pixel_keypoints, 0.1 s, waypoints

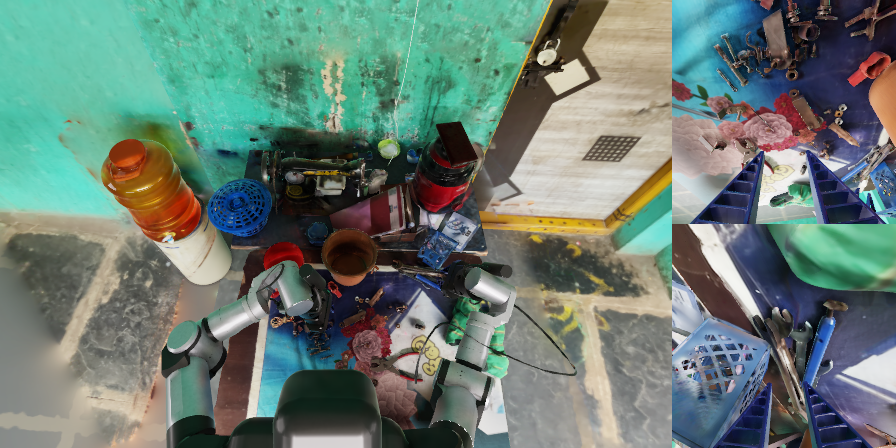R 350 174 1331, -14 3 99, -40 91 -9, 30. L -15 278 1177, 28 46 84, 16 -89 43, 41. Camera 1310, -1 -50 -87

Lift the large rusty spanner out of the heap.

R619583505606569504602585505 L484623501499629499496655501
